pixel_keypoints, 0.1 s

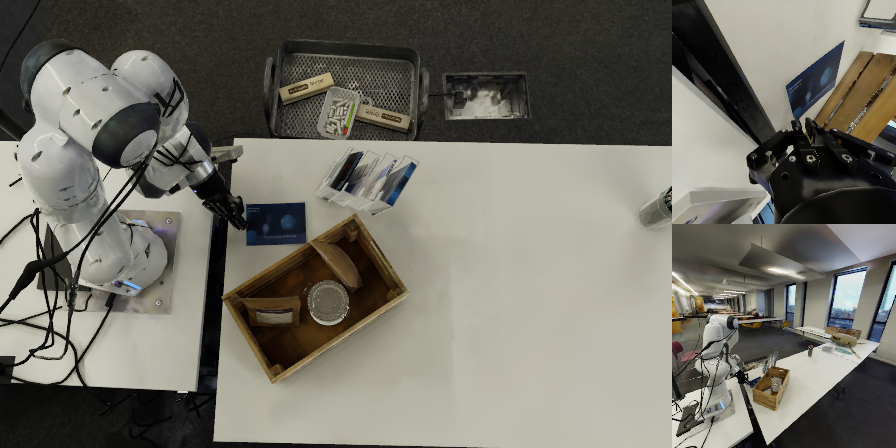R -233 1 1532, 47 70 54, 74 2 -67, 16. Camera 1517, 0 -26 -97

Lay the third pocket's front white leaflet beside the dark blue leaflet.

R373437486397490487405493489
